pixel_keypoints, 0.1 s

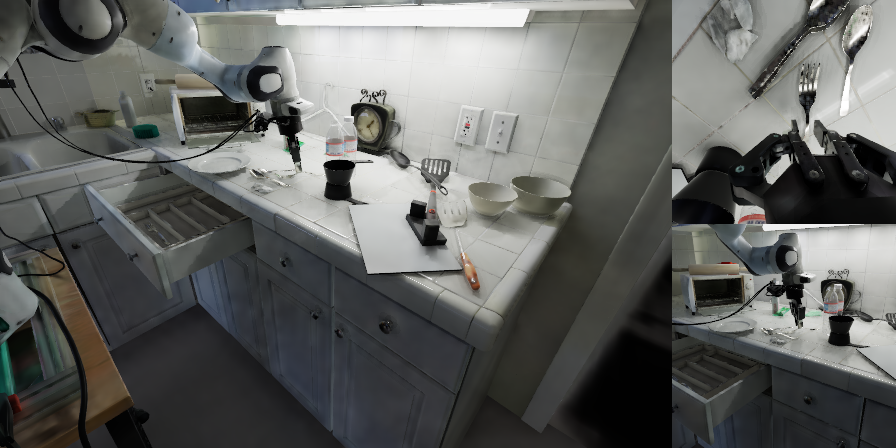R -124 -188 1073, 13 85 51, -16 -49 86, 29. Camera 419, 1 -86 -51

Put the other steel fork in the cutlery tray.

R457362506465421503463411510
